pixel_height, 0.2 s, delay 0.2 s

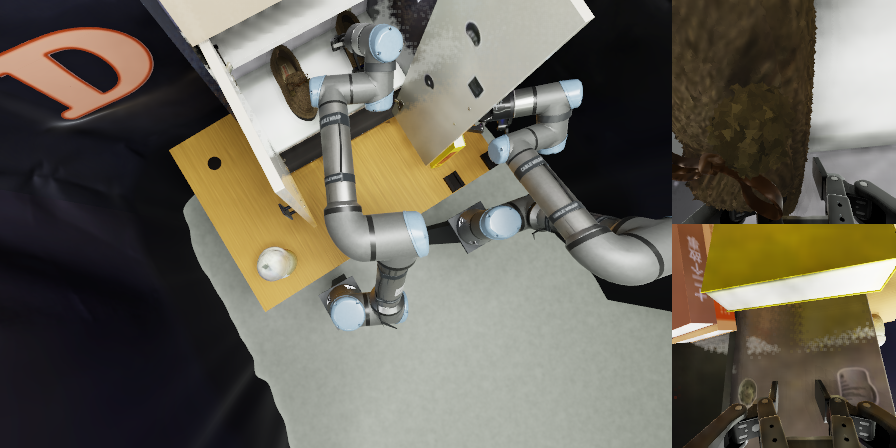R 357 932 419, -90 43 0, 0 0 -100, 42. L 22 909 662, -31 74 60, -91 -5 -41, 41. Camera 1288, 0 100 8, 100 0 0

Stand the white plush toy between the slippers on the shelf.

R451115356500500500499 L348031435500500500501
